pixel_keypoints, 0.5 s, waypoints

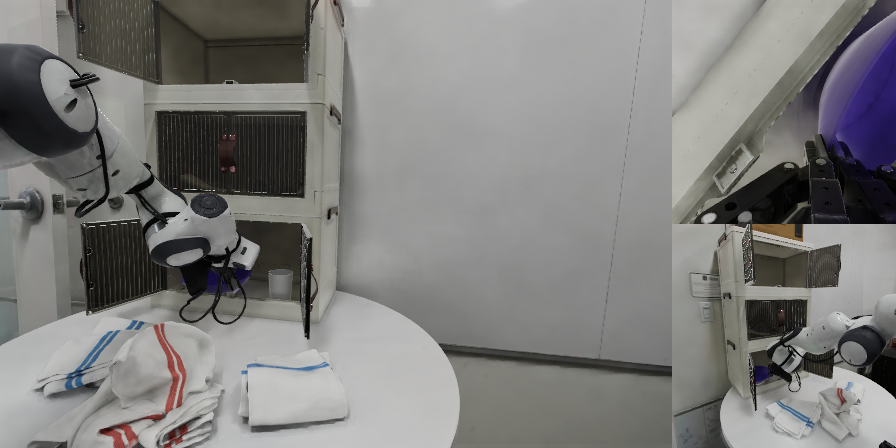R -294 170 927, -10 63 77, -52 -69 50, 5. Camera 347, 3 -99 -12

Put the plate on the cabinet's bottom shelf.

R392556501399594503397587499
